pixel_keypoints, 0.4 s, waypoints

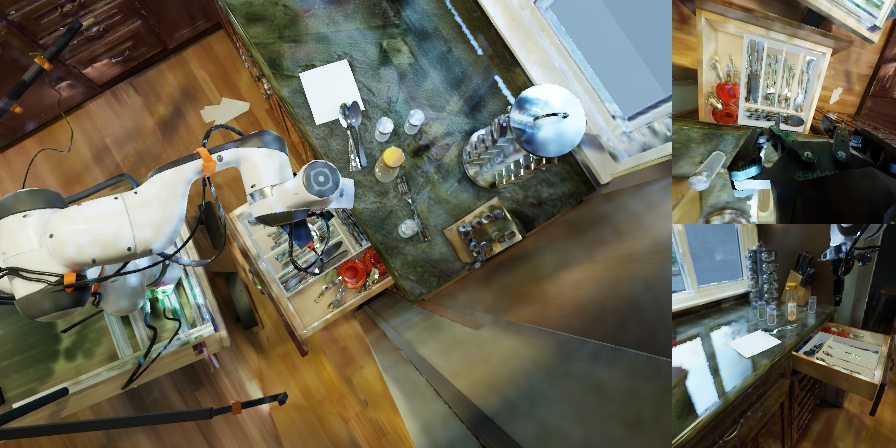R -73 -53 1126, -14 9 99, -67 -74 -3, 74. Camera 1247, 0 -10 -99

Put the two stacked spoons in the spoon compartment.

R491413528502446522474423527
